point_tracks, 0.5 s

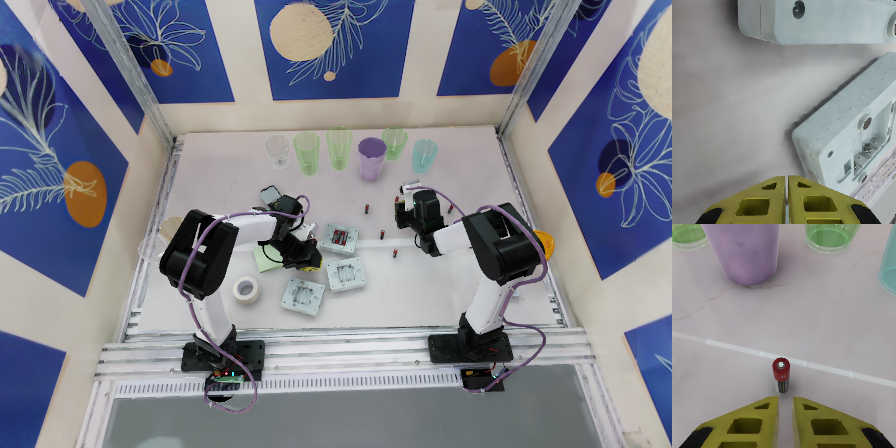R 198 -59 1109, -23 -43 88, 96 -24 13, 6. L -51 120 1028, 60 55 58, 78 -24 -58, 0. Camera 971, -1 -52 -86
0: (418.9, 221.1, 1.004)
1: (398.0, 205.2, 1.108)
2: (406.0, 203.2, 1.111)
10: (288.4, 245.2, 0.958)
11: (320.4, 266.7, 1.022)
12: (315.0, 267.9, 1.034)

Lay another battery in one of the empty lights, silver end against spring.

0: (418.7, 220.7, 1.004)
1: (397.9, 204.4, 1.106)
2: (405.6, 202.5, 1.110)
10: (288.5, 240.6, 0.936)
11: (323.3, 260.7, 0.999)
12: (318.0, 262.0, 1.011)
